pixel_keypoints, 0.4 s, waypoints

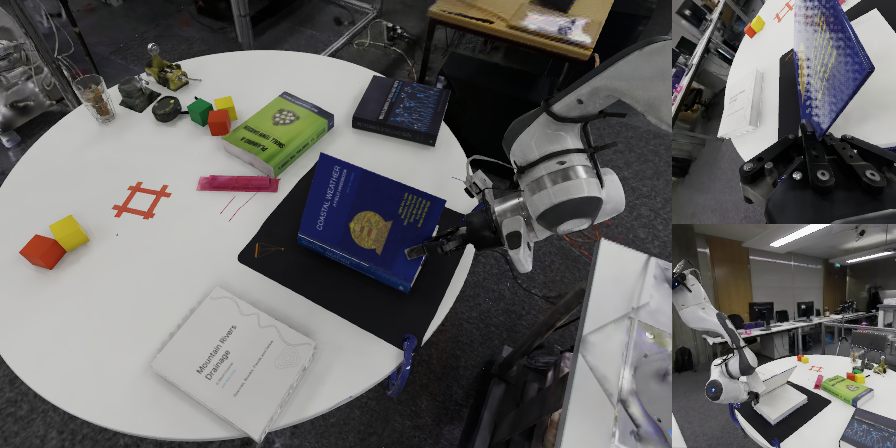R 147 54 785, -84 32 43, 39 -18 90, 4. Camera 765, 0 -60 -80

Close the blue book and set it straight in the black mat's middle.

R633518515572553509576546524
